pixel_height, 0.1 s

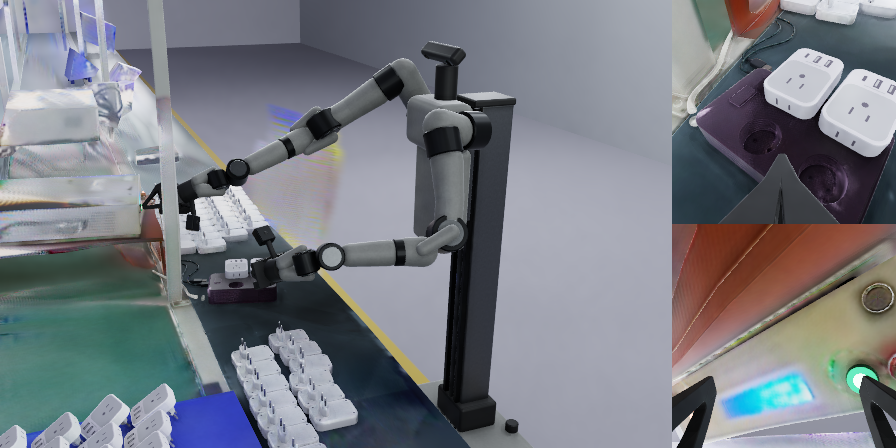R -500 637 1876, -89 45 4, -26 -45 -85, 89. L -205 735 1650, -61 41 68, 75 0 66, 0. Camera 819, 0 34 94, 100 0 0

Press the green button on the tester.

R155209181500500500501 L254274084500500500500
